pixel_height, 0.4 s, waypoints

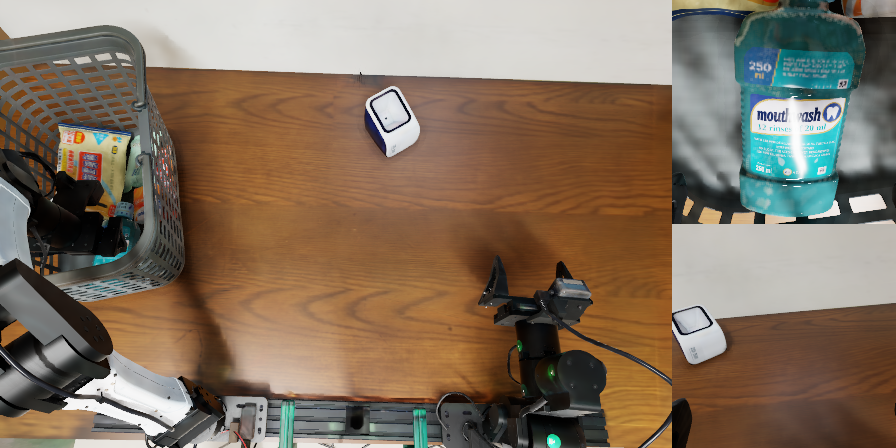R 313 630 165, 9 9 99, 100 3 -9, 97. L -418 705 218, 1 100 1, 100 -1 0, 96. Camera 819, 1 94 35, 100 -1 0

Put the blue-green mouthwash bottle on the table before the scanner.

R528267189 L113257048498501500500
